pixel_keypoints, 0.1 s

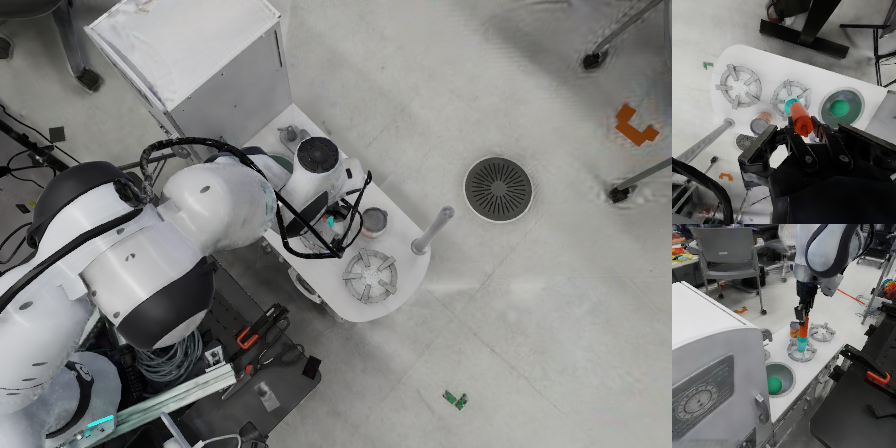R -34 -32 1236, -2 24 97, -87 -49 10, 35. Camera 1376, 0 -23 -97

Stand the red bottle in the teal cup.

R486453505491479506483473503
